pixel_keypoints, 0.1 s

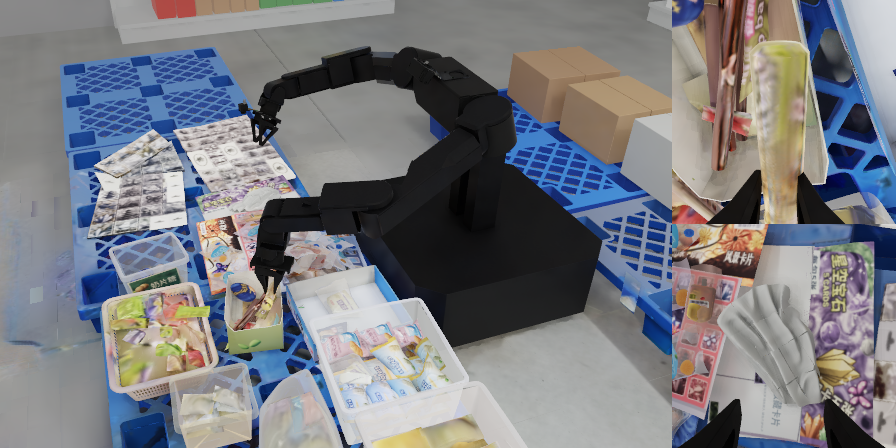R -257 -279 2246, -33 93 16, -49 -31 82, 47. L -169 169 1740, -10 87 48, 98 16 -9, 20. Camera 1270, 0 -83 -56

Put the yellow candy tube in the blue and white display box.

R435324500429380498419373502 L457528516461585519449585515
